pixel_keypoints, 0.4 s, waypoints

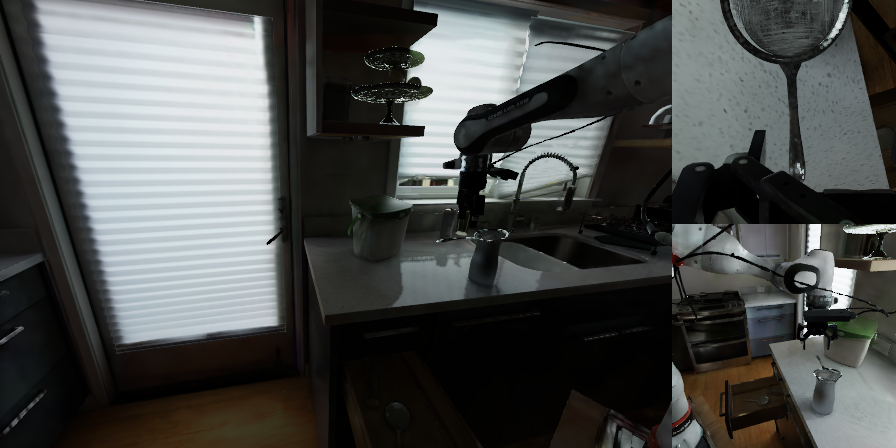R 425 -2 805, 3 95 30, -12 31 -95, 89. Camera 437, 2 -96 -29

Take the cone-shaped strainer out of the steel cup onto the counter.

R629440531618488526633501528
